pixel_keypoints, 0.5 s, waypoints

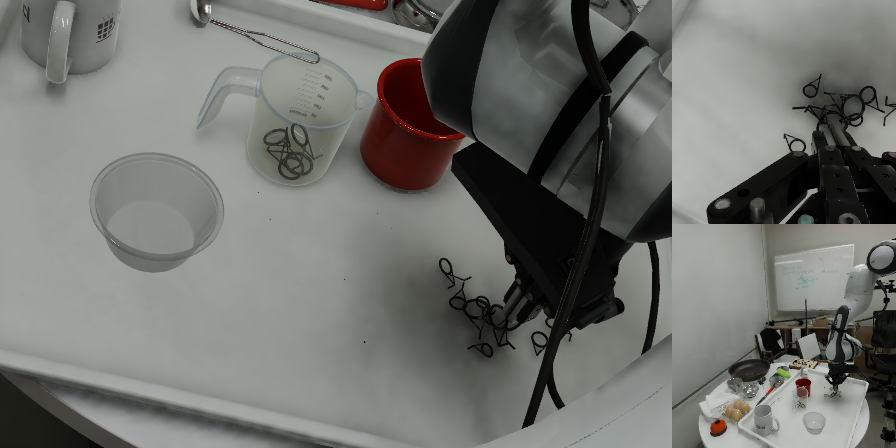R 147 65 878, -26 59 76, -50 -76 42, 3. Camera 705, 26 -59 -76

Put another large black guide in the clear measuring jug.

R758349456696518462682491460
